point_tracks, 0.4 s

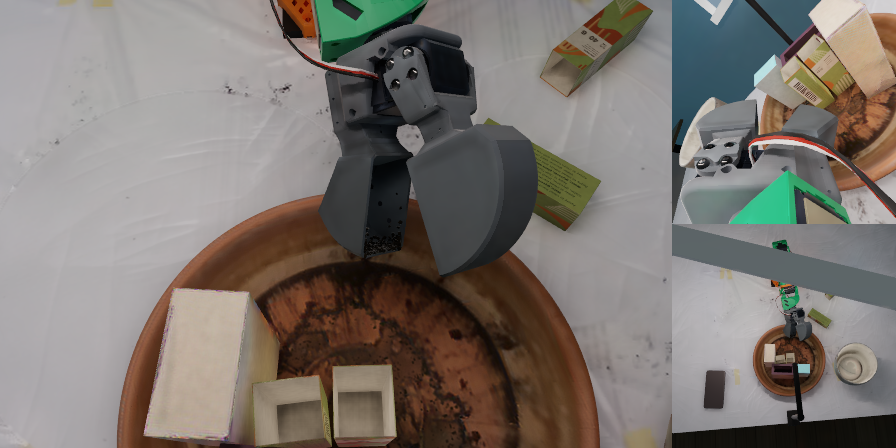R 36 12 275, 16 99 -2, -69 13 71, 38. Camera 359, -3 -42 -91
0: (368.3, 18.0, 0.278)
1: (454.9, 241.5, 0.255)
2: (365.5, 252.9, 0.296)

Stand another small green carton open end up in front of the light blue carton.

0: (394.0, -19.7, 0.265)
1: (480.1, 217.3, 0.253)
2: (401.6, 219.3, 0.303)
